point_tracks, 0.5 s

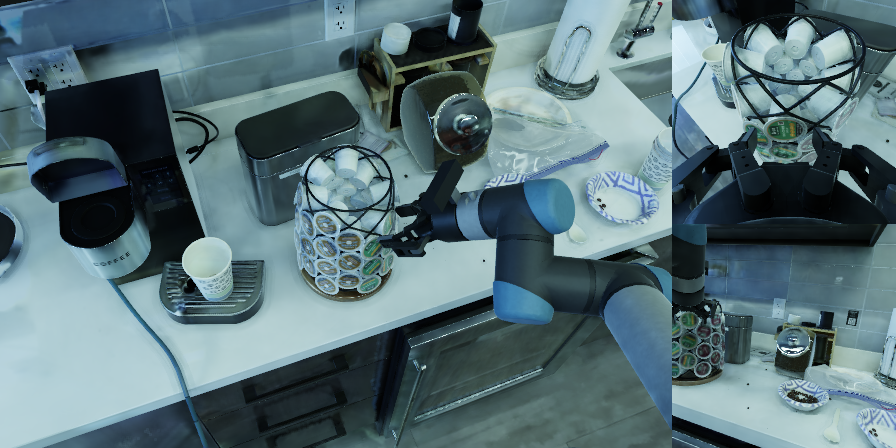R 101 3 946, -66 10 74, 47 -71 52, 64. Camera 982, 0 -58 -81
0: (451.3, 218.5, 0.857)
1: (384.2, 243.7, 0.924)
2: (404.5, 209.1, 0.968)

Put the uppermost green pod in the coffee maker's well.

0: (452.2, 218.5, 0.857)
1: (390.0, 235.1, 0.935)
2: (400.6, 217.1, 0.957)
